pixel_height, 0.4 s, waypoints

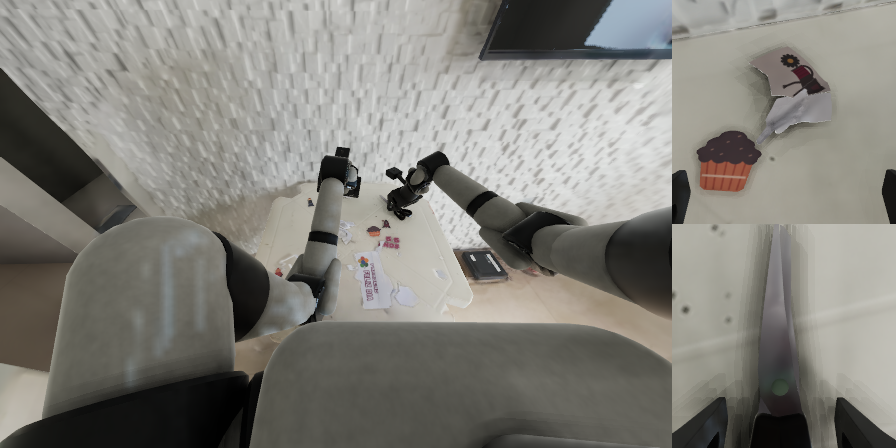R 223 503 576, -22 91 36, 86 0 51, 49. L 16 425 581, 10 71 70, 98 4 -17, 89. Base. Camera 517, 0 72 69, 100 0 0

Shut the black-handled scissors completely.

R398198061501499501540 L340188092500500500501 B500500501
